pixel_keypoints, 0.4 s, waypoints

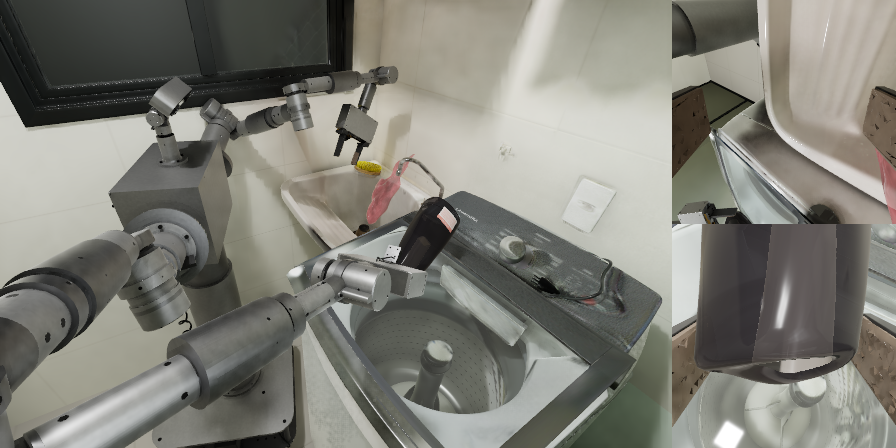R 148 106 709, 55 11 83, 81 17 -56, 68. L 36 -236 1157, -33 94 5, 70 21 68, 78. Camera 645, 0 -83 -56

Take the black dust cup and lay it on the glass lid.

R546642443565633428583653453 L521352500519408500501393500
